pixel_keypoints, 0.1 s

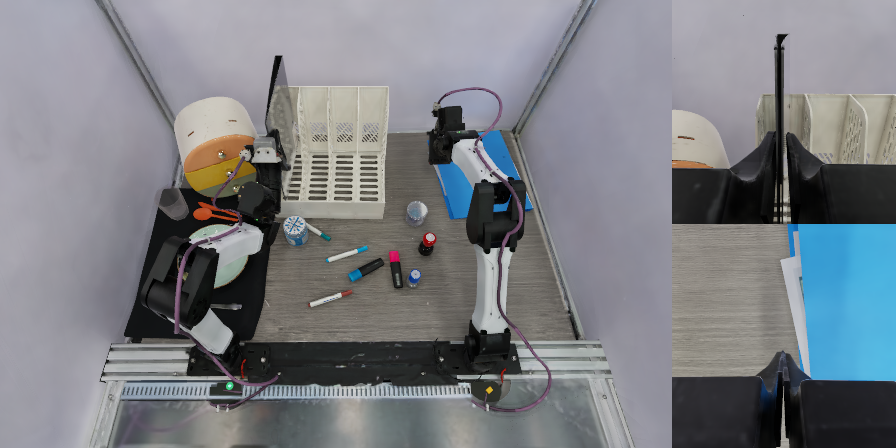R 306 -200 1138, 3 -15 99, 100 -2 -4, 0. L -149 -216 877, 1 -100 9, 100 1 -5, 7. Camera 963, -3 -50 -87

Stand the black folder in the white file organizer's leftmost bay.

R608403500 L437445511443371508434371508
